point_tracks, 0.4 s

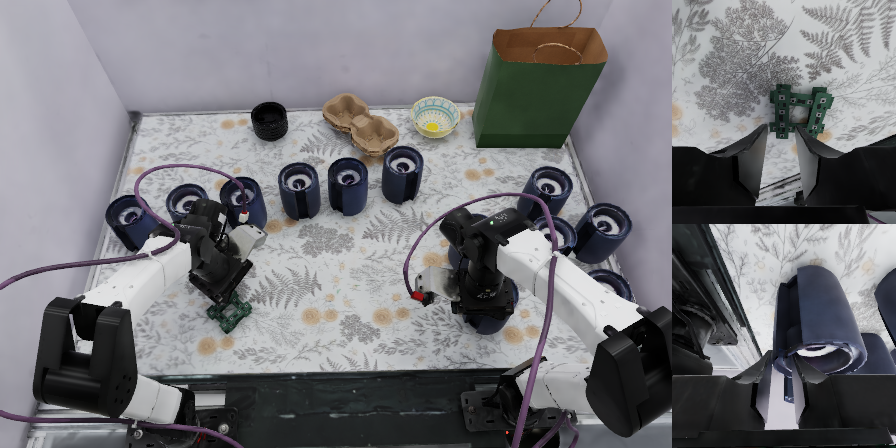R 291 157 892, 11 58 80, 4 -81 58, 19. L -231 139 985, 16 34 93, 78 53 -33, 31. Camera 952, -3 -54 -84
0: (506.9, 277.5, 0.796)
1: (497.3, 320.0, 0.881)
2: (494.2, 300.6, 0.904)
10: (196.1, 279.0, 0.874)
11: (230.3, 300.8, 0.977)
12: (212.3, 286.1, 0.994)

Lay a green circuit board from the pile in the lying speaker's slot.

0: (510.6, 266.1, 0.742)
1: (493.8, 308.2, 0.833)
2: (493.4, 297.7, 0.845)
10: (196.0, 279.0, 0.874)
11: (230.3, 300.7, 0.977)
12: (212.4, 286.2, 0.994)
